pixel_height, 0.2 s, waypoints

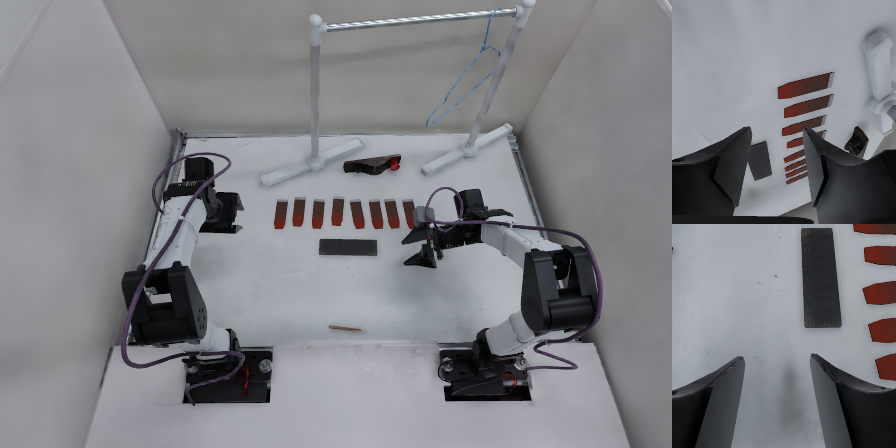R 182 876 425, -91 41 -1, 0 1 100, 55. L -254 838 502, -3 93 36, 3 -36 93, 43. Camera 978, 0 87 50, 100 0 0

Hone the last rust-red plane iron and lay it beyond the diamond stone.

R407251102500500500501 L237219136499500500501
